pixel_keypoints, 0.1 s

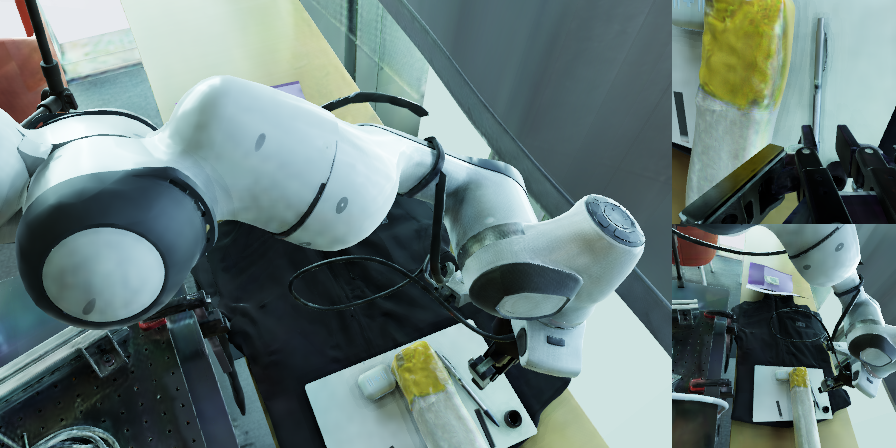R 218 221 799, -18 66 73, 79 -34 51, 23. Camera 862, 0 -59 -81

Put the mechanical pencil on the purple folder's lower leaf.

R683670513638739515660715515
